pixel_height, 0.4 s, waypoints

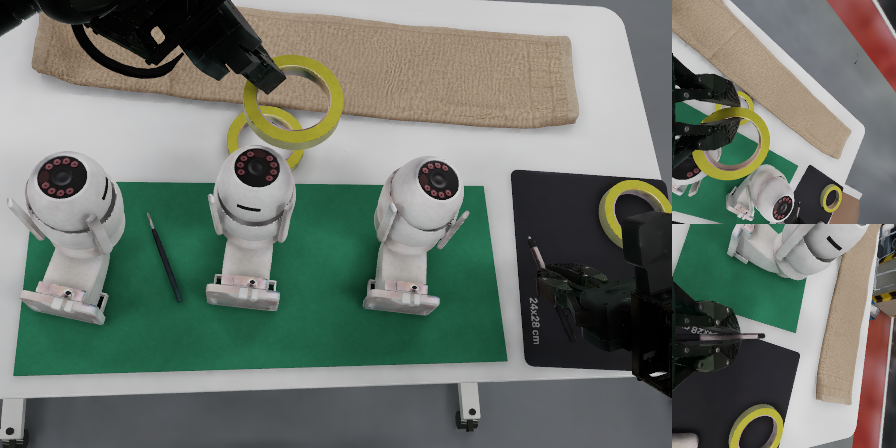R 388 787 247, -17 81 56, 96 0 29, 8. L 14 627 416, 41 86 29, 59 0 -81, 16. Camera 851, 13 93 35, 99 -14 0

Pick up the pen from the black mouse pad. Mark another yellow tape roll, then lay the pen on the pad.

R546294037499504499492 L267068224500500500484
